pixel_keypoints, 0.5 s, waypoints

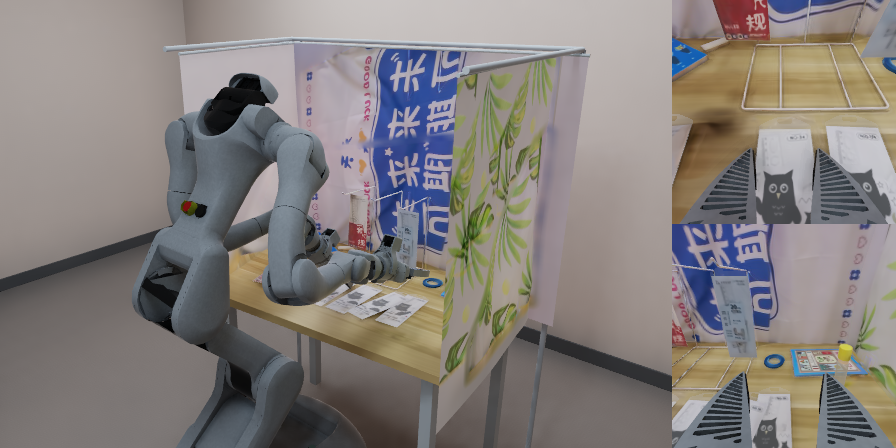R 235 141 1838, 53 9 84, 82 20 -54, 96. L 13 201 2068, 36 57 74, 81 20 -56, 77. Camera 915, 0 -94 -34

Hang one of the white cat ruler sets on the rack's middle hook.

R558566500558560502593574499 L491559499513590501494581498
